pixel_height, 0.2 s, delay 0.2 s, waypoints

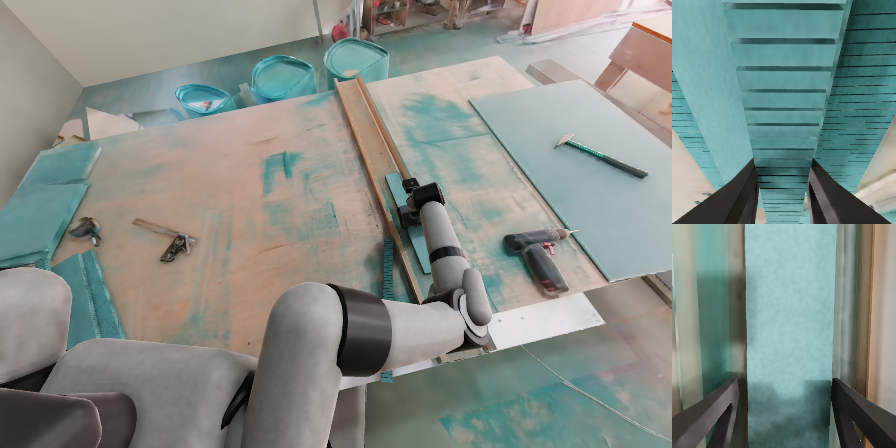R 183 714 455, -7 94 35, 98 0 19, 59. L -896 666 186, -18 96 22, -77 0 -63, 28. Camera 733, -7 84 53, 100 9 0

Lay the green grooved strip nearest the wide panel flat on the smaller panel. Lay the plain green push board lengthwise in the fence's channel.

R411218028500499500501 L046307067501500501485
